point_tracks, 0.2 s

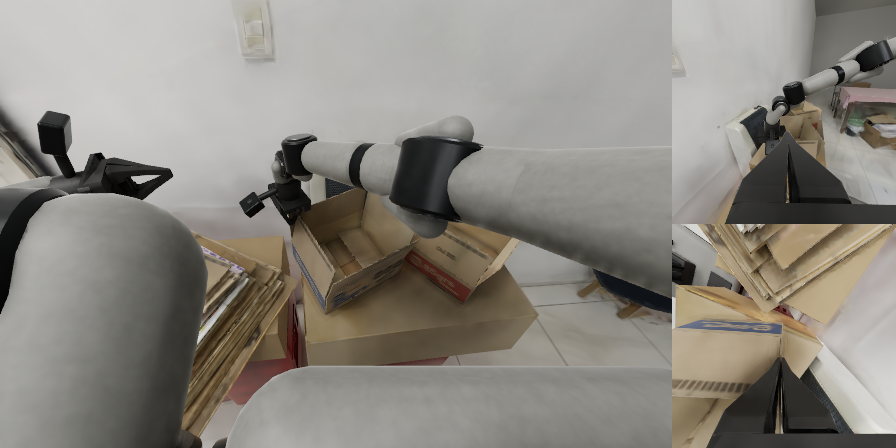R -114 -8 688, -7 70 71, -52 -63 57, 2. L -274 -79 434, 92 -28 28, 40 65 -64, 0. Base. Camera 647, 1 -71 -70
0: (288.2, 182.4, 0.603)
1: (292.9, 223.4, 0.682)
2: (289.2, 218.0, 0.695)
10: (74.4, 193.3, 0.400)
11: (163.8, 177.7, 0.428)
12: (163.9, 171.0, 0.441)
base: (0.000, 0.000, 0.000)

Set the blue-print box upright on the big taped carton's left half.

0: (287.3, 183.0, 0.603)
1: (292.0, 223.9, 0.682)
2: (288.6, 218.9, 0.694)
10: (74.3, 193.3, 0.400)
11: (163.8, 177.6, 0.428)
12: (163.8, 171.0, 0.441)
